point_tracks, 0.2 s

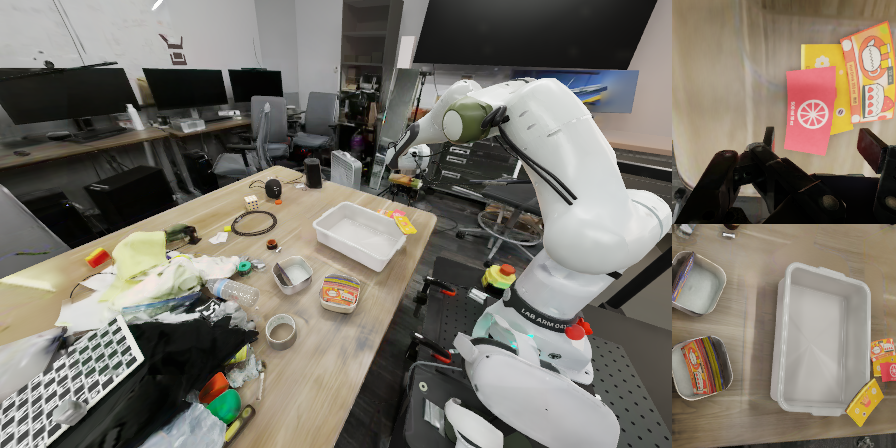R 335 -106 1146, -3 81 58, -85 -33 41, 74. Camera 657, 3 -81 -59
0: (405.6, 182.2, 1.076)
1: (409.6, 206.2, 1.127)
2: (392.0, 201.0, 1.165)

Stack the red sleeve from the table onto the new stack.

0: (404.2, 187.8, 1.094)
1: (408.0, 211.1, 1.146)
2: (390.8, 205.7, 1.184)
